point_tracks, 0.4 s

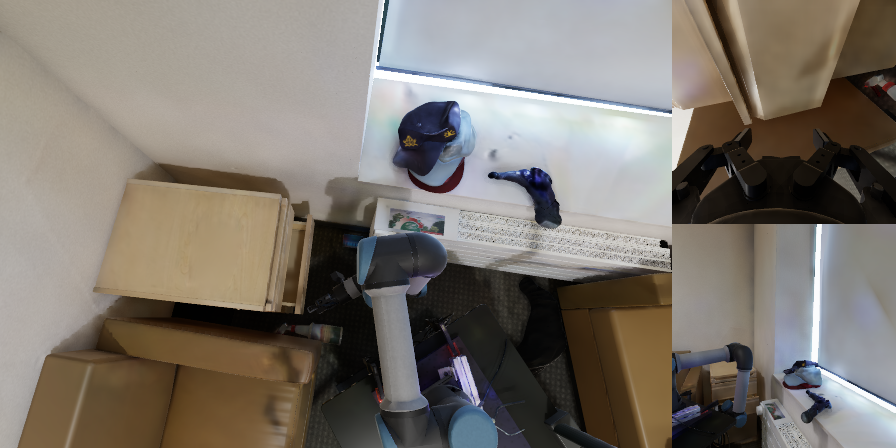R -84 333 1464, -84 52 13, 31 27 91, 85. Camera 1226, 0 -24 -97
0: (340.5, 295.0, 1.449)
1: (309.2, 309.8, 1.416)
2: (319.0, 311.4, 1.512)

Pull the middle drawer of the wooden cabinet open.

0: (340.1, 277.3, 1.381)
1: (307.3, 288.1, 1.407)
2: (326.3, 289.6, 1.484)
